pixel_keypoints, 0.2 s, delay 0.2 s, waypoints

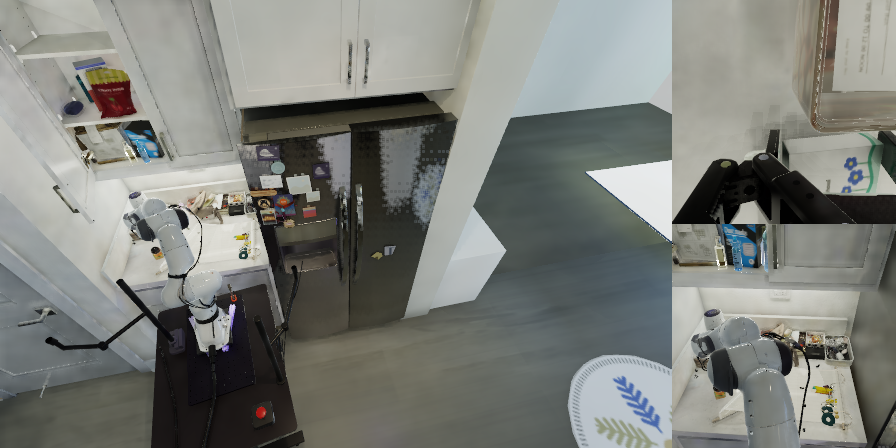R -1127 51 1991, -7 62 78, -22 -77 59, 70. Camera 1503, 0 -69 -72

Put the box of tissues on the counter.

R318496508325517514326509502
